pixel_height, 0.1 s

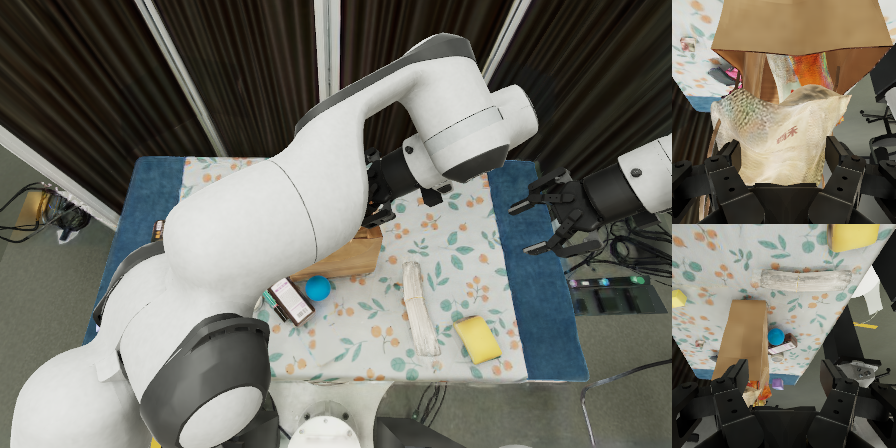R 307 563 235, -64 77 -10, 15 0 -99, 63. L 2 599 307, -77 63 -11, 14 0 -99, 69. Camera 900, -2 92 40, 100 2 0

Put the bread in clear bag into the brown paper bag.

L346208275501498497516
